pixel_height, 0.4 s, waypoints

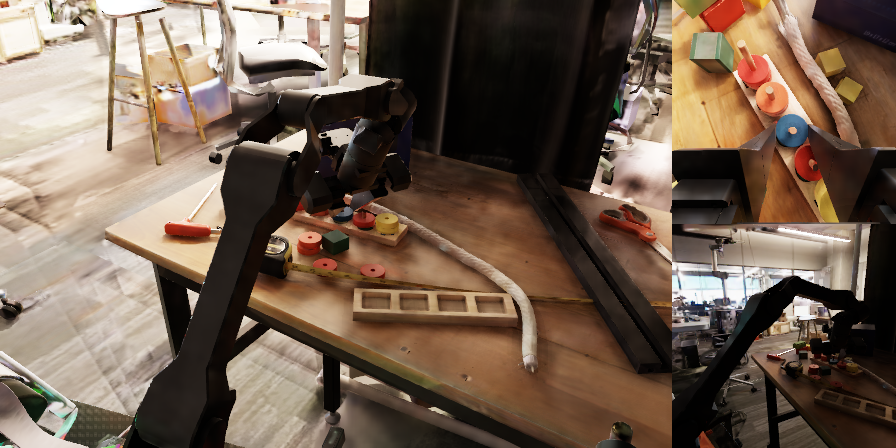R 11 489 905, -24 88 41, 87 0 50, 33. Camera 519, 0 50 87, 100 0 0

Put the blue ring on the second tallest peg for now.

R343193060501499499493
